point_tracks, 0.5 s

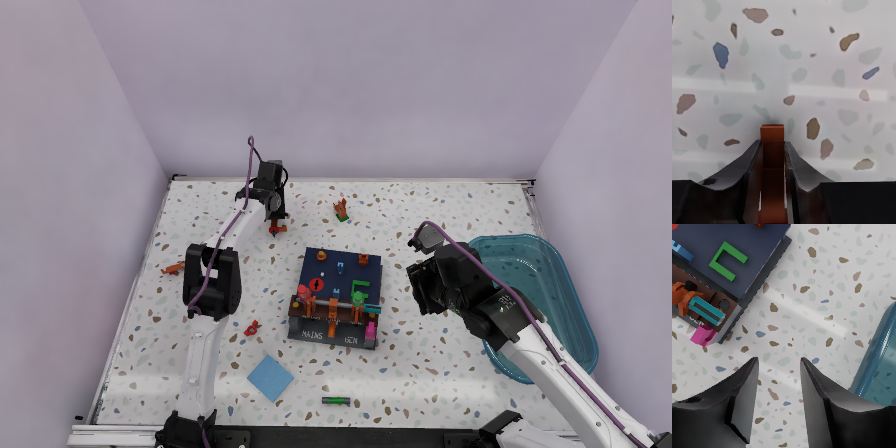R 180 133 841, -27 -14 95, 89 -41 20, 34. L -178 -32 1192, -4 -6 100, 100 -5 3, 17. Camera 996, -1 -56 -83
0: (456.5, 308.7, 0.727)
1: (412.9, 295.0, 0.836)
2: (435.0, 283.4, 0.846)
10: (269.7, 214.7, 1.073)
11: (281.3, 212.7, 1.193)
12: (268.4, 213.3, 1.192)

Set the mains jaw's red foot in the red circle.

0: (447.6, 302.0, 0.692)
1: (395.0, 279.9, 0.786)
2: (415.7, 261.7, 0.794)
10: (262.6, 223.1, 0.999)
11: (278.2, 228.9, 1.117)
12: (271.2, 227.5, 1.119)
